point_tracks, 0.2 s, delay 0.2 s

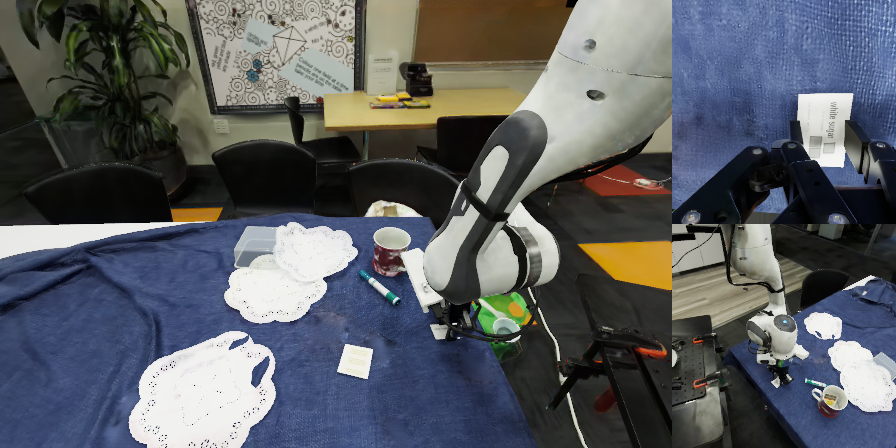R 235 219 684, 1 83 56, -9 -55 83, 37. Camera 579, -2 -83 -56
0: (459.0, 287.0, 0.617)
1: (452.8, 339.7, 0.660)
2: (442.7, 317.5, 0.707)

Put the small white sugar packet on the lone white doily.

0: (457.7, 281.6, 0.605)
1: (449.3, 329.8, 0.660)
2: (443.8, 318.2, 0.684)
